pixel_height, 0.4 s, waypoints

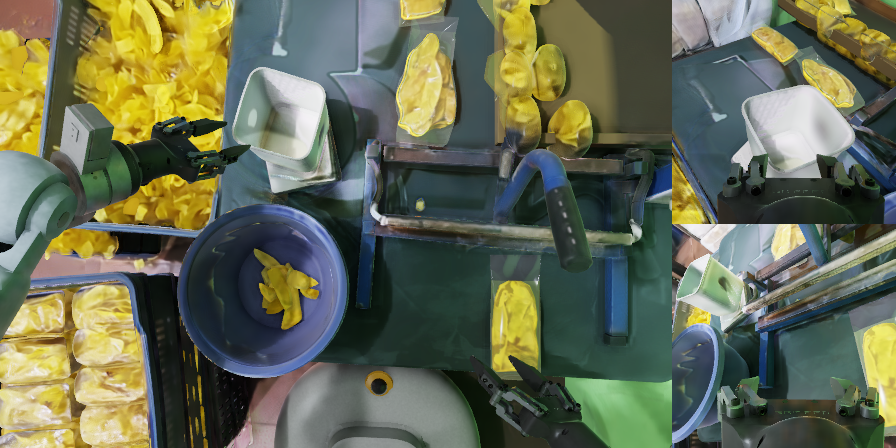R 157 664 -140, -48 71 52, 79 60 -10, 78. L -216 657 183, 53 75 41, 71 -13 -69, 54. Camera 847, -9 99 8, 100 9 0

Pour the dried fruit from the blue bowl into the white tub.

R456356177482507510497 L232144187489520507501
